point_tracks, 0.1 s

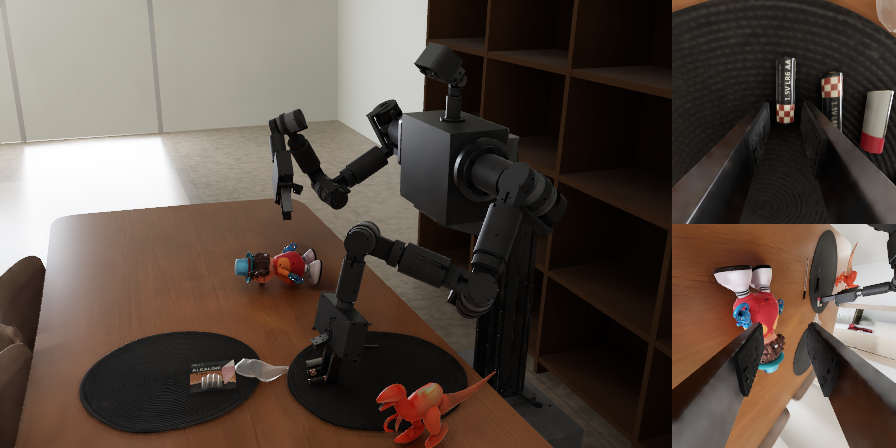R -139 -35 2003, 16 86 -48, 14 -50 -86, 35. L -15 324 1517, -21 95 25, -40 -31 86, 24. Camera 845, 0 -94 -34
0: (282.4, 176.8, 2.061)
1: (286.6, 216.7, 2.027)
2: (288.1, 206.8, 1.980)
10: (340.4, 323.4, 1.487)
11: (325.0, 369.0, 1.536)
12: (332.9, 379.3, 1.497)

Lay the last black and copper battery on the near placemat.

0: (282.3, 176.8, 2.061)
1: (286.6, 216.6, 2.026)
2: (288.0, 206.8, 1.980)
10: (340.6, 318.3, 1.482)
11: (325.2, 364.5, 1.530)
12: (332.9, 374.2, 1.494)
